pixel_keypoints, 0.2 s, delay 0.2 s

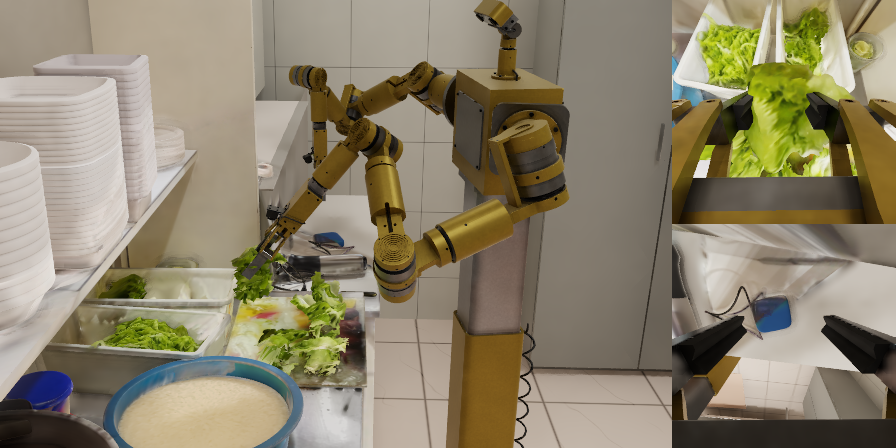R -48 -84 2424, 1 94 34, -10 -33 94, 91. L -182 91 1642, -63 73 28, 2 -35 94, 49. Camera 842, 0 -94 -34

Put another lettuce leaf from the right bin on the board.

R484405500 L453521501421570503417592500
